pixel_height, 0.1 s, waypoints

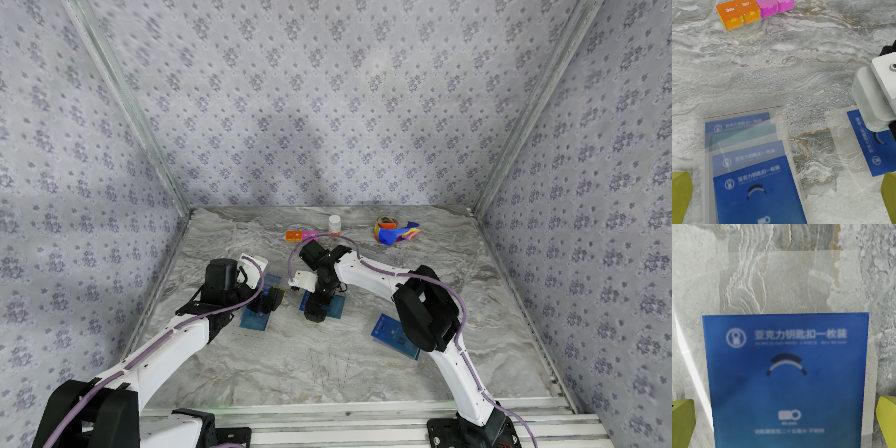R -43 798 419, -24 97 6, 24 0 97, 92. L -189 696 414, 34 64 69, 90 -1 -44, 92. Camera 811, 1 73 68, 100 -1 0

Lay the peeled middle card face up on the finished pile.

R319301012499501499484 L264285114501500499501
